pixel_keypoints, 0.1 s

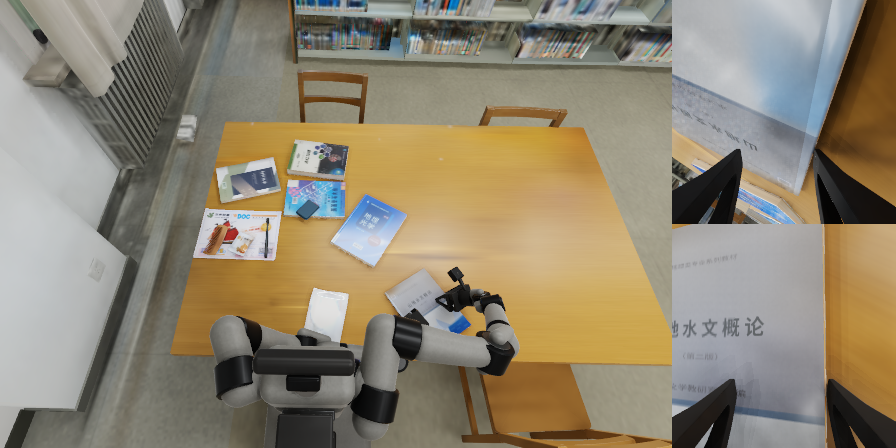R 398 273 1322, -53 16 83, 78 -27 56, 56. L 261 335 1275, 11 -8 99, -75 64 13, 46. Camera 1287, 2 -52 -85

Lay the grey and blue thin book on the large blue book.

R632613500599616502610607498 L577657499565649500583630499
